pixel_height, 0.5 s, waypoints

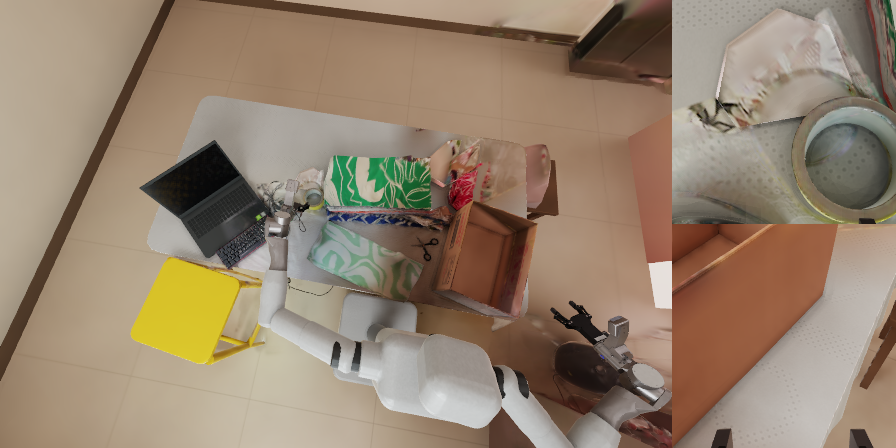R 844 1040 -26, -26 57 78, 95 0 32, 70. L -173 1159 437, 17 77 62, 97 0 -26, 70. Camera 1251, 0 96 28, 100 0 0

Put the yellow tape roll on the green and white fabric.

L305197035500500501465
